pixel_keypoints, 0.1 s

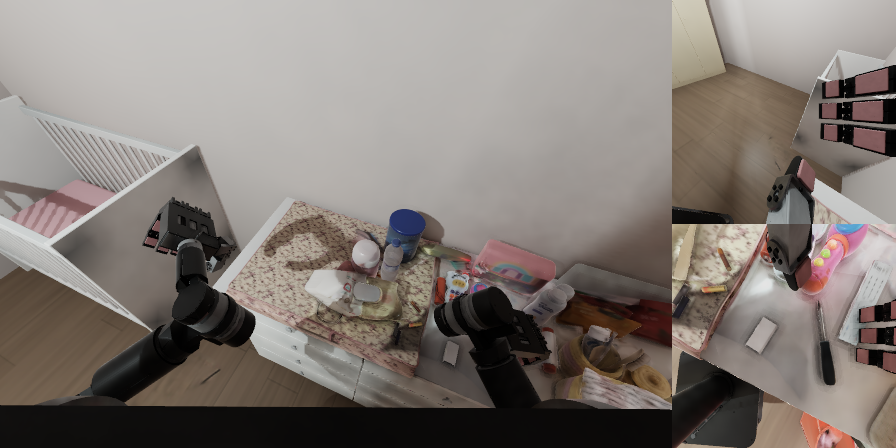R 429 309 803, 27 -23 94, 47 88 8, 103, tips -34 88 163, 35 193 212, 33 216 185, 28 242 161. L -392 91 707, 8 33 94, 91 35 -20, 61, tips -24 -98 158, -22 -160 172, -29 -182 148, -27 -201 120. Base. Camera 862, 1 -68 -73

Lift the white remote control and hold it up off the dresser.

R657700498637633499654682498t500500500i500500500m500500500r500500500 L316535500361561501338545499t500500500i500500500m500500500r500500500 B500500500
